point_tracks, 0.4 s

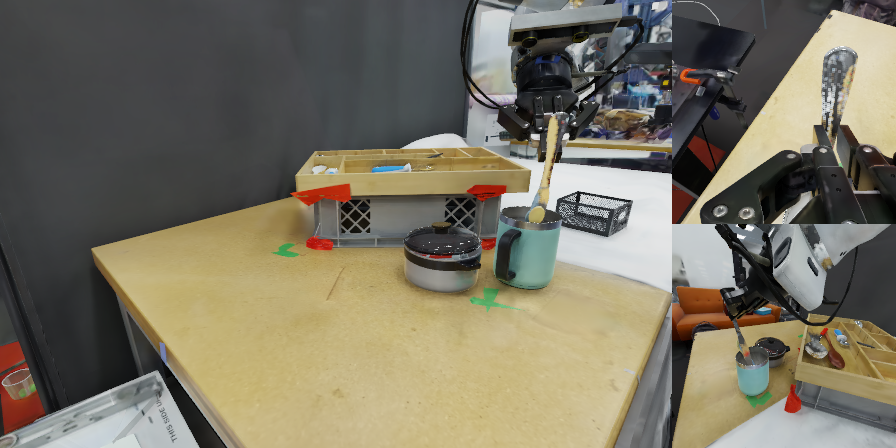R 294 -100 506, -22 84 -49, -94 -5 33, 13. Camera 304, -4 -94 -34
0: (544.1, 93.2, 0.565)
1: (563.5, 151.2, 0.500)
2: (536.1, 151.6, 0.511)

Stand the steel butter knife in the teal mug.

0: (534.1, 116.0, 0.589)
1: (544.1, 174.0, 0.527)
2: (528.4, 173.6, 0.533)
